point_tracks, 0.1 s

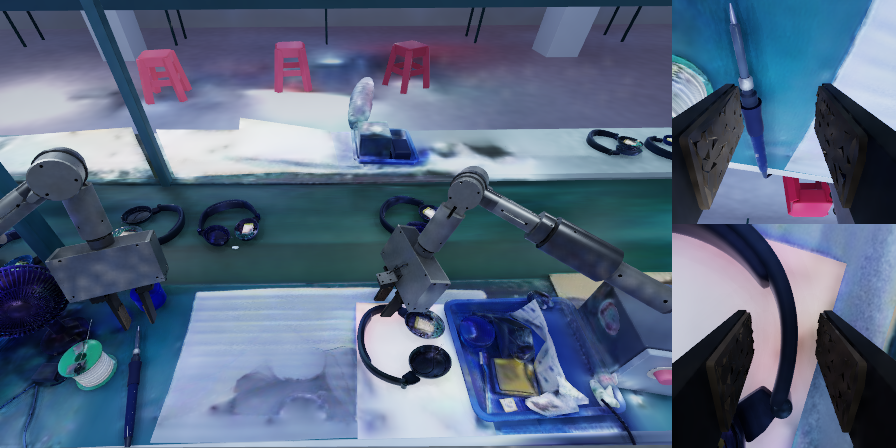R 104 172 684, -36 75 56, -24 -65 72, 32. L -371 176 602, 8 88 46, 95 -21 23, 36. Base. Camera 623, 0 -74 -68
0: (412.0, 266.7, 0.617)
1: (389.0, 314.8, 0.665)
2: (380.4, 294.5, 0.703)
10: (113.0, 264.9, 0.546)
11: (155.0, 313.4, 0.608)
12: (122.5, 321.6, 0.595)
base: (0.000, 0.000, 0.000)

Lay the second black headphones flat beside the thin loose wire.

0: (412.6, 263.2, 0.608)
1: (389.2, 312.1, 0.657)
2: (380.5, 291.8, 0.694)
10: (113.0, 265.1, 0.546)
11: (155.2, 313.4, 0.608)
12: (122.4, 321.8, 0.595)
